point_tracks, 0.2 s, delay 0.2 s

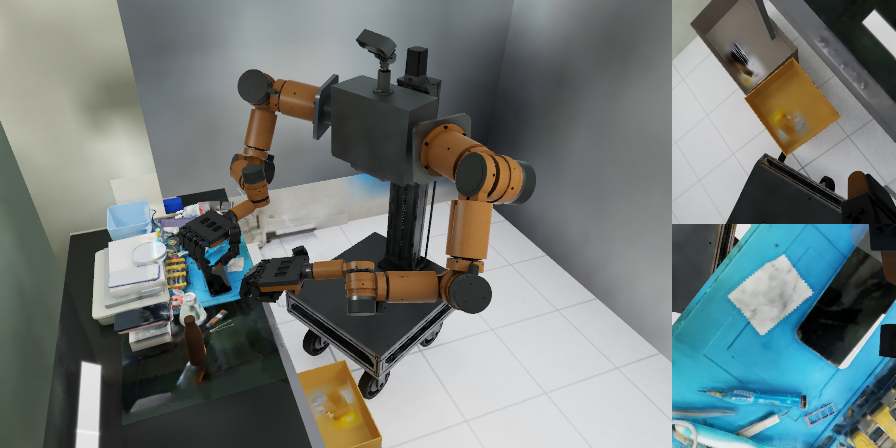R -421 151 1661, 2 92 40, 96 -13 26, 8, tips -98 -82 140, -84 -97 140, -52 -100 132, -37 -91 42, -19 -109 35. L -171 219 1538, 13 73 67, -88 39 -26, 117, tips -95 58 161, -152 179 139, -129 202 135, -37 90 43, -18 109 36. Base. Head -15 42. Camera 1119, 0 -83 -56
0: (205.2, 236.7, 1.613)
1: (205.3, 270.0, 1.657)
2: (213.9, 268.7, 1.665)
3: (-0.098, -0.082, 0.140)
4: (-0.084, -0.097, 0.140)
5: (-0.052, -0.100, 0.132)
6: (-0.037, -0.091, 0.042)
7: (-0.019, -0.109, 0.035)
10: (272.2, 268.8, 1.458)
11: (260.1, 304.5, 1.521)
12: (300.5, 285.6, 1.556)
13: (-0.095, 0.058, 0.161)
14: (-0.152, 0.179, 0.139)
15: (-0.129, 0.202, 0.135)
16: (-0.037, 0.090, 0.043)
17: (-0.018, 0.109, 0.036)
base: (0.000, 0.000, 0.000)
head: (-0.261, 0.733)

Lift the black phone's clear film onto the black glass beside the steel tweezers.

0: (208.4, 240.0, 1.600)
1: (209.0, 273.5, 1.644)
2: (217.2, 272.1, 1.651)
4: (-0.084, -0.098, 0.141)
5: (-0.051, -0.099, 0.132)
6: (-0.038, -0.091, 0.042)
10: (276.7, 271.8, 1.444)
11: (264.3, 307.6, 1.507)
12: (305.0, 288.9, 1.541)
13: (-0.095, 0.057, 0.161)
14: (-0.153, 0.180, 0.138)
16: (-0.037, 0.091, 0.043)
head: (-0.260, 0.730)
